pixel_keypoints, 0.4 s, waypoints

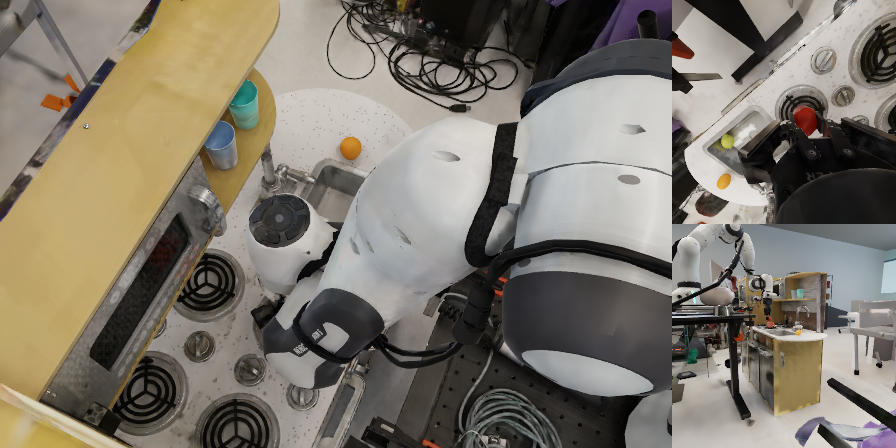R -56 142 998, 2 44 90, -86 47 -22, 38. Camera 1045, 0 -45 -89

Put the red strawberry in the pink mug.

R453590517464625511452634520
